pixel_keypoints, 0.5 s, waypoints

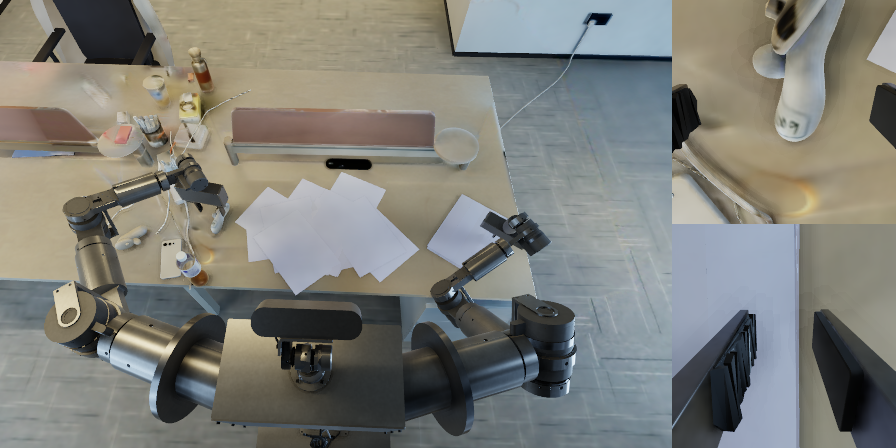R 621 50 1480, 19 21 96, 81 52 -28, 27. L -477 -51 1490, 0 49 87, 98 18 -10, 84. Camera 1362, 0 -49 -87

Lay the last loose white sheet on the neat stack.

R662506502649510503663520502 L367454500391484500363477500
